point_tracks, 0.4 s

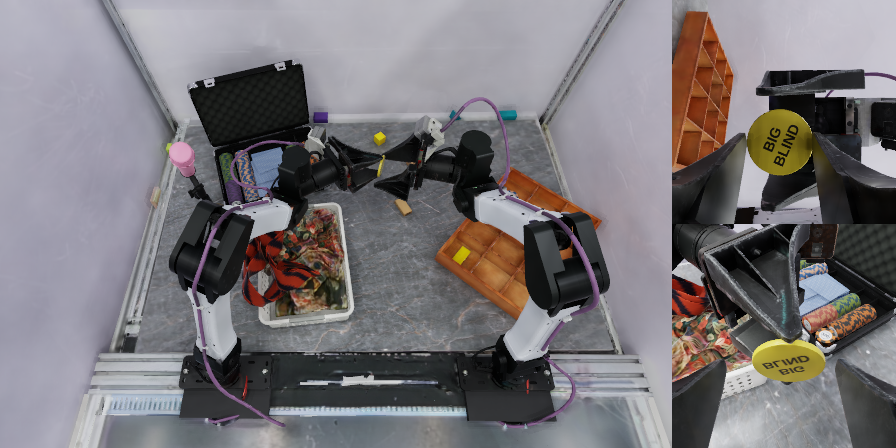R 105 -124 906, -97 -20 16, 26 -83 50, 81. L 86 -134 913, 87 -43 25, -1 -51 -86, 48. Camera 960, -2 -49 -87
0: (437.5, 178.1, 0.886)
1: (378.6, 186.1, 0.881)
2: (387.5, 151.6, 0.931)
10: (327.8, 186.3, 0.883)
11: (375.5, 154.4, 0.884)
12: (373.3, 173.7, 0.942)

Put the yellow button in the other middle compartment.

0: (436.9, 174.5, 0.885)
1: (379.8, 174.8, 0.890)
2: (385.4, 153.9, 0.919)
10: (327.7, 186.2, 0.883)
11: (375.4, 156.0, 0.888)
12: (373.4, 172.1, 0.937)
